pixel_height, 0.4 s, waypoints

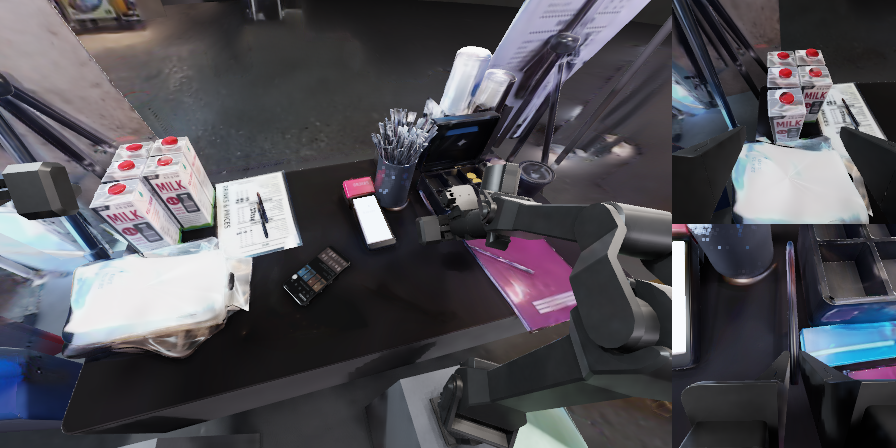R 267 480 388, -8 80 59, 99 -2 16, 7. L -416 239 252, -15 62 77, 98 1 19, 86. Camera 535, 0 77 64, 100 0 0

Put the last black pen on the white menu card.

R439261089500493504494 L037195296
